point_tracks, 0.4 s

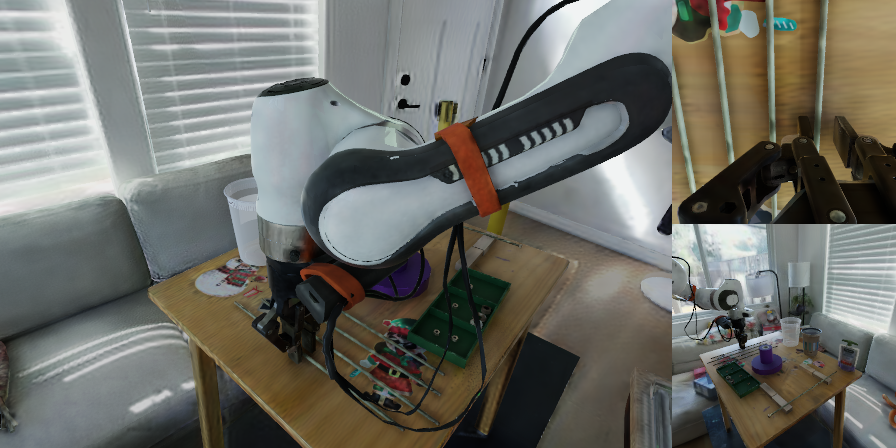R -46 170 538, -1 87 49, -68 35 -65, 23. Camera 424, 2 -88 -48
0: (299.2, 277.4, 0.480)
1: (313.3, 339.6, 0.552)
2: (290.2, 357.1, 0.524)

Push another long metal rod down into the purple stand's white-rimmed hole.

0: (304.0, 280.1, 0.481)
1: (316.8, 342.1, 0.553)
2: (294.1, 359.6, 0.525)
